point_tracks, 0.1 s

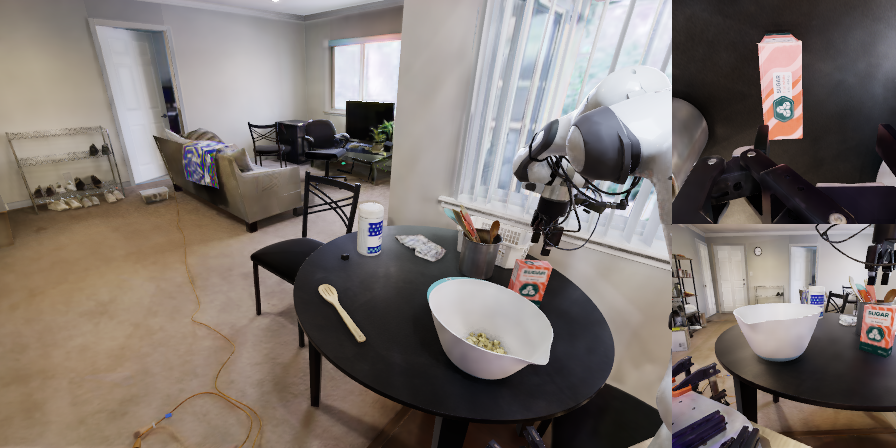R 624 74 996, -2 91 41, -18 40 -90, 79. Camera 706, 1 -91 -41
0: (550.8, 211.9, 0.946)
1: (533.4, 240.9, 1.040)
2: (545.6, 256.0, 0.951)

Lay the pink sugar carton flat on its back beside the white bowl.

0: (549.3, 211.1, 0.965)
1: (532.5, 239.5, 1.060)
2: (545.4, 254.4, 0.970)
